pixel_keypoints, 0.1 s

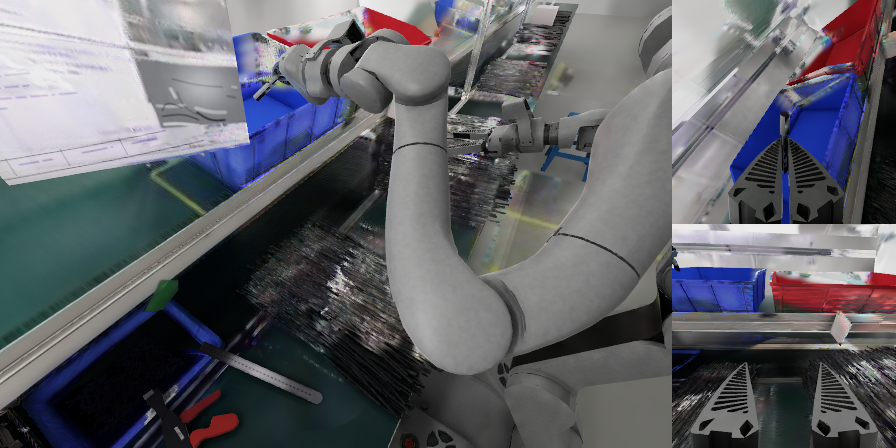R 333 -237 961, -78 -6 62, 55 -54 64, 119. L -116 -316 690, -52 -35 78, 62 47 62, 7. Base. Camera 818, 0 -77 -64

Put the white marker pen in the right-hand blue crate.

R657373500606393503620368497 L457271537438284532431272540 B500500500
